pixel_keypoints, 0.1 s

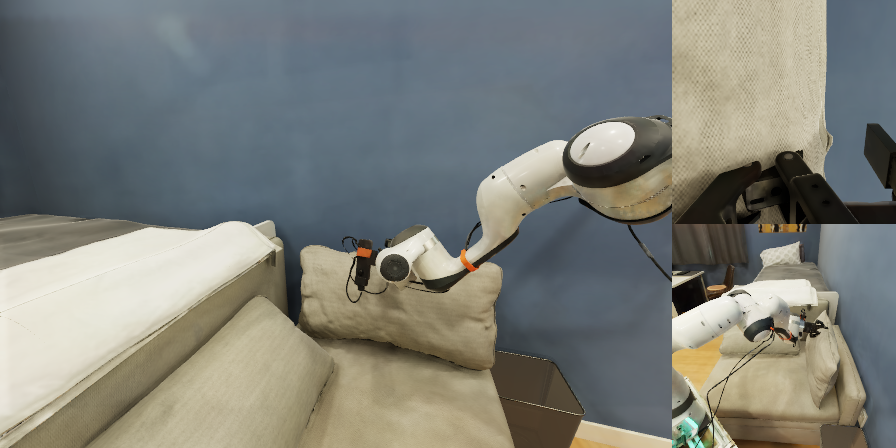R 186 123 992, 13 5 99, 8 -100 4, 45. Camera 714, -3 -97 -23

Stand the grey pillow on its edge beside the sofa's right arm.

R553558490551567490552545492
